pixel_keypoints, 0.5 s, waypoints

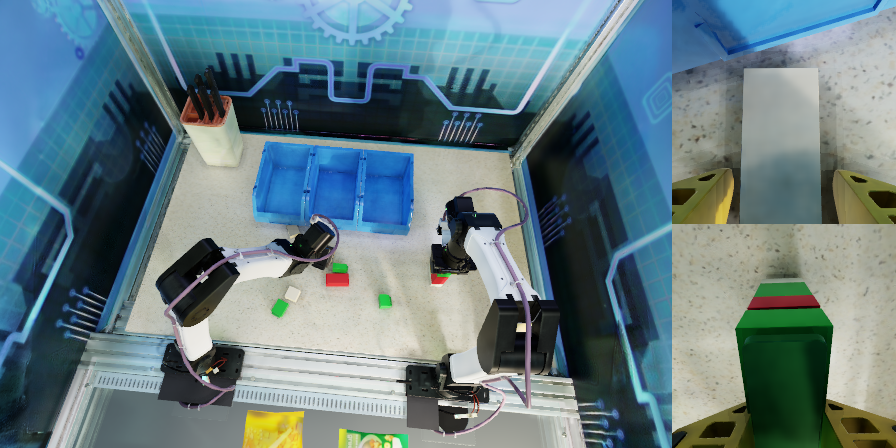R 282 121 936, 0 48 88, 100 4 -3, 31. L -51 74 1052, 20 -6 98, 92 35 -17, 49. Camera 980, 1 -46 -89

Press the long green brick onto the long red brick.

R620544506598572505615572505 L471546500494545499471530500
